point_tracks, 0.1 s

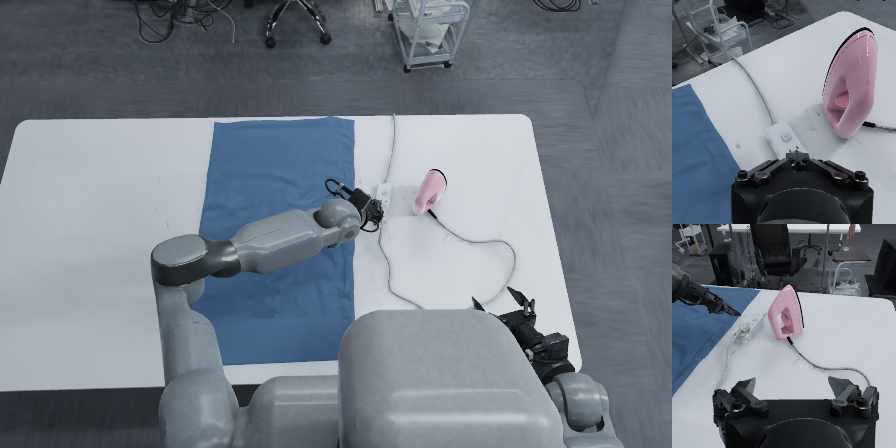R 357 160 1112, -25 -51 83, 96 -24 14, 89. L 120 -60 1329, 41 -22 89, 79 57 -22, 0. Camera 1287, 2 -38 -93
0: (520.2, 329.4, 1.013)
1: (469.0, 299.8, 1.104)
2: (512.5, 287.5, 1.120)
10: (364.3, 210.8, 1.223)
11: (382.7, 204.2, 1.327)
12: (376.8, 200.1, 1.331)

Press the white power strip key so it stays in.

10: (366.2, 199.4, 1.236)
11: (382.4, 196.6, 1.344)
12: (376.6, 192.6, 1.349)
